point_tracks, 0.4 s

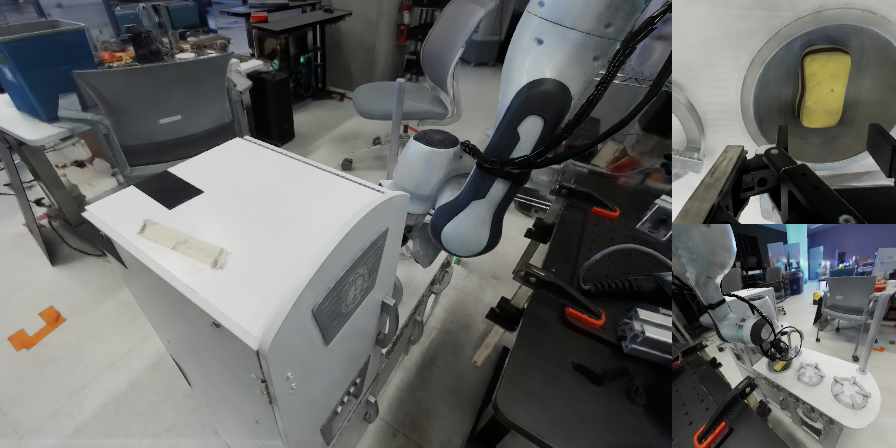R 89 103 753, -20 70 69, -60 46 -65, 61. Camera 623, 1 -76 -65
0: (391.7, 233.4, 0.671)
1: (383.9, 259.5, 0.780)
2: (365.4, 279.0, 0.727)

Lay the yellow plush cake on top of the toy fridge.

0: (392.8, 241.7, 0.666)
1: (386.0, 266.7, 0.775)
2: (367.5, 287.6, 0.722)
